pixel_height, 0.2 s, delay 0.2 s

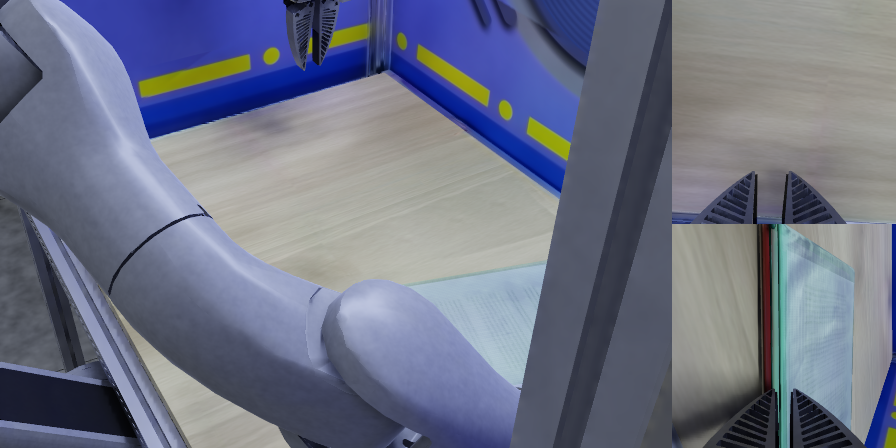R 195 759 639, -19 58 79, -13 -82 56, 11. L -43 610 1229, -8 99 11, -81 0 -59, 22. Camera 788, 0 61 79, 100 0 0

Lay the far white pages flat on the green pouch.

R530398057489497488500 L310058178500500500501
